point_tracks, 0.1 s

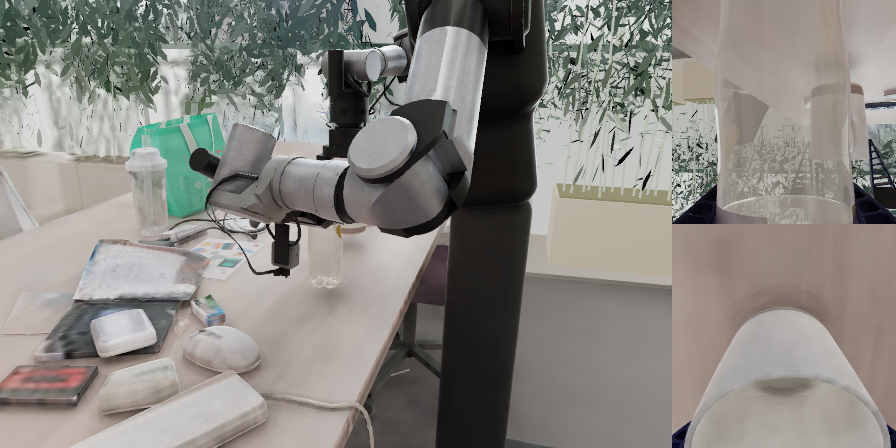R 32 -73 1273, 2 95 31, 95 8 -30, 88. L -18 -8 1013, 40 27 88, -88 -14 44, 62. Camera 450, 0 -95 -31
0: (349.2, 141.2, 1.236)
1: (327.8, 191.4, 1.289)
2: (372.4, 194.2, 1.257)
10: (296.3, 199.7, 0.908)
11: (307.2, 216.8, 1.031)
12: (346.1, 222.9, 0.995)

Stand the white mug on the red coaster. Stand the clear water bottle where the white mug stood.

0: (348.1, 136.8, 1.233)
1: (334.1, 187.5, 1.280)
2: (361.7, 189.7, 1.261)
10: (296.4, 196.6, 0.906)
11: (316.8, 215.3, 1.021)
12: (336.2, 218.4, 1.002)
